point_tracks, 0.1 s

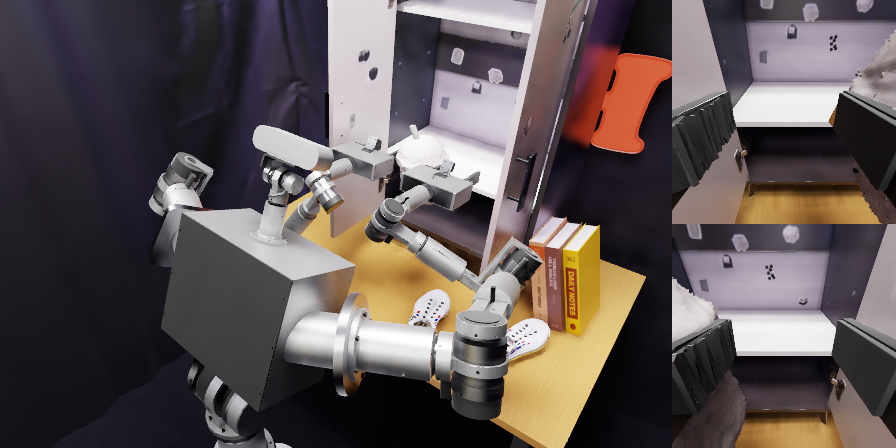R 311 -127 1239, 66 -33 68, 75 37 -54, 70. L 145 -203 1363, 66 -33 68, 75 37 -55, 70. Base. Camera 1033, 0 -83 -56
0: (436.0, 186.4, 1.158)
1: (445.3, 167.2, 1.263)
2: (477.5, 178.7, 1.214)
10: (361.8, 160.3, 1.281)
11: (402.7, 154.8, 1.338)
12: (375.9, 145.2, 1.388)
base: (0.000, 0.000, 0.000)

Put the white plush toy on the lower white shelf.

0: (447.1, 169.3, 1.176)
1: (455.1, 151.6, 1.282)
2: (487.8, 162.7, 1.232)
10: (373.3, 145.1, 1.299)
11: (413.2, 140.0, 1.356)
12: (385.8, 131.0, 1.406)
